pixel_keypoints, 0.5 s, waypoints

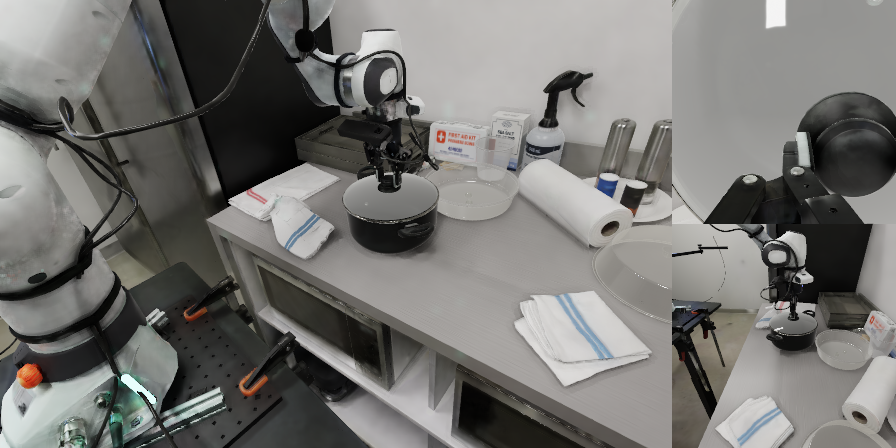R 133 -111 940, 13 82 56, -69 -33 64, 46. Camera 605, -13 -82 -56

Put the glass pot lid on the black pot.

R550367500567441492539428510
